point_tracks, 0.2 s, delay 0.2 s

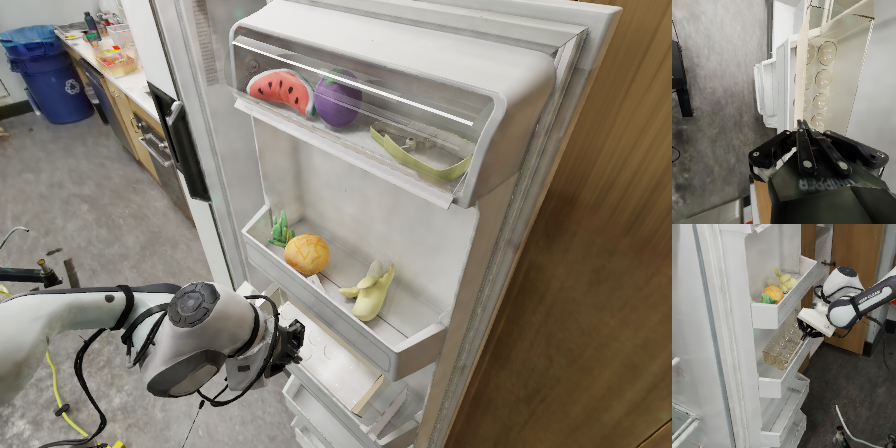R -84 276 802, 31 49 81, 63 -75 21, 3. Camera 915, -3 -76 -65
0: (269.0, 343.5, 0.705)
1: (291.8, 362.0, 0.800)
2: (298.9, 353.0, 0.805)

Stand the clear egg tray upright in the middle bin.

0: (289.7, 349.6, 0.761)
1: (309.8, 365.0, 0.857)
2: (315.6, 357.5, 0.861)
